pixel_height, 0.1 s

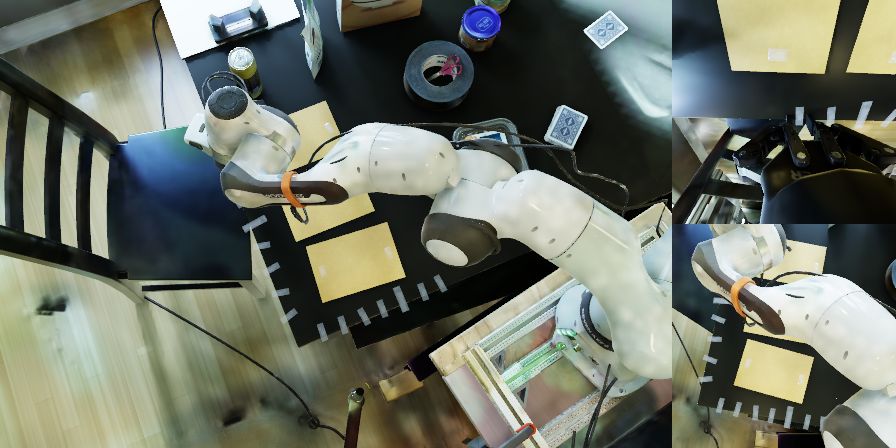R -250 1369 457, -14 99 -7, 43 0 -90, 31. Camera 1383, -1 97 25, 100 1 0

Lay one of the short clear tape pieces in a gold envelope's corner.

R234178014500500499498
